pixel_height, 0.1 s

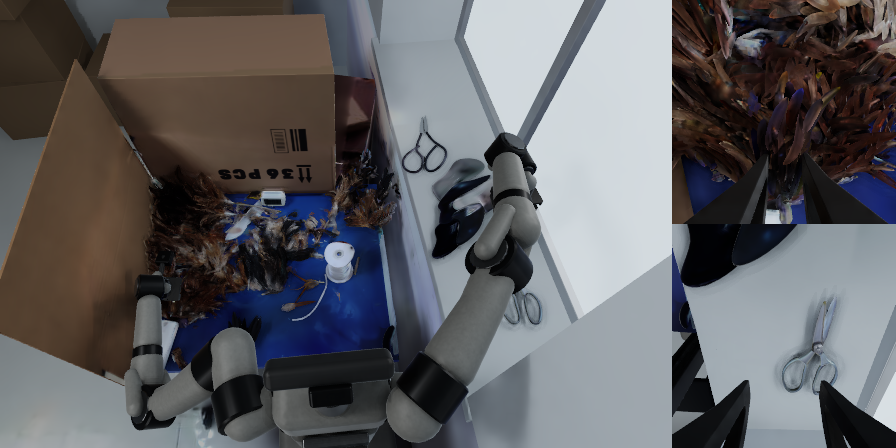R 410 867 562, 1 100 -9, 99 0 13, 43. L -513 1173 508, 2 93 38, 100 -1 -4, 21. Camera 1282, -1 85 53, 100 1 0

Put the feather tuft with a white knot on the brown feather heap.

R505218415500500500501 L171277110503498501479
